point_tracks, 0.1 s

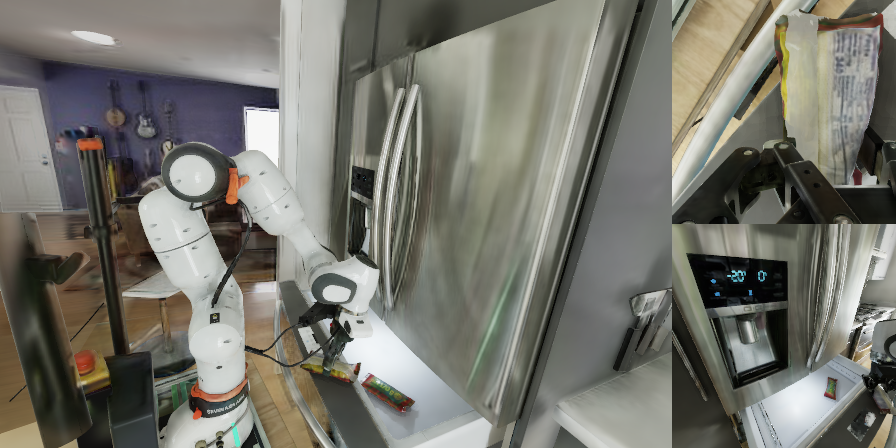R -17 415 831, -29 92 27, 38 -14 91, 47. Camera 600, 7 -96 -26
0: (342.4, 332.8, 0.799)
1: (325.5, 373.7, 0.800)
2: (334.6, 360.0, 0.861)

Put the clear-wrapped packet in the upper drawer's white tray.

0: (342.1, 316.6, 0.799)
1: (329.2, 354.1, 0.818)
2: (332.2, 348.7, 0.843)
